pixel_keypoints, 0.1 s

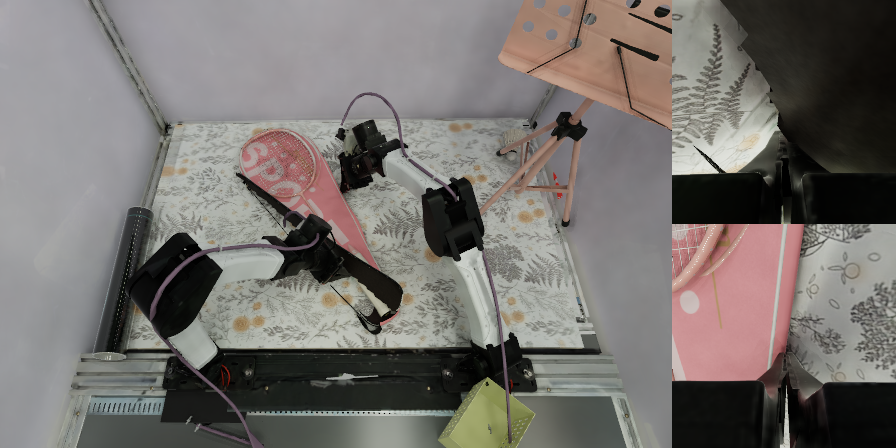R 19 -100 1146, -52 12 84, 81 -24 54, 0. L 24 116 1010, 51 13 85, 65 -71 -28, 0. Camera 955, -3 -51 -86

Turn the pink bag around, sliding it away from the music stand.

R533430496504444495510442495 L483568500513564499506575501
